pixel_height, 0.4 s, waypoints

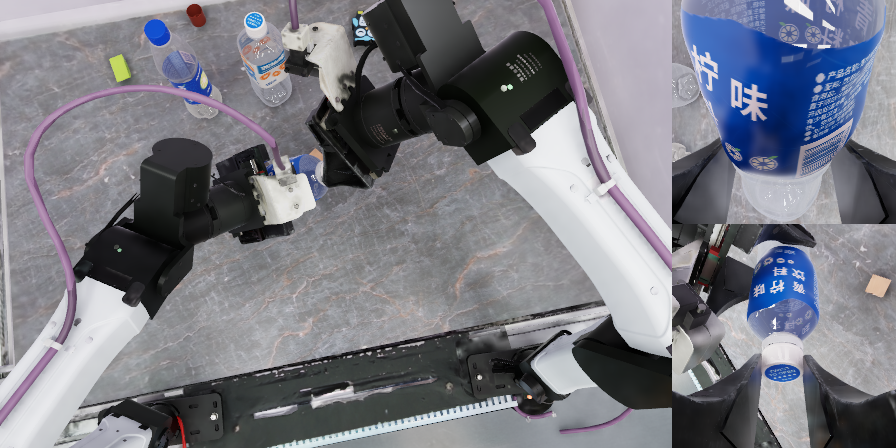R -6 495 167, -71 71 1, 36 35 87, 30. L -94 600 167, 63 63 46, 32 33 -89, 62. Camera 753, 0 98 19, 100 0 0

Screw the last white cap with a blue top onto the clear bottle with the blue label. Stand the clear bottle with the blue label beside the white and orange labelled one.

R331164258484513501471 L272186154502499501460
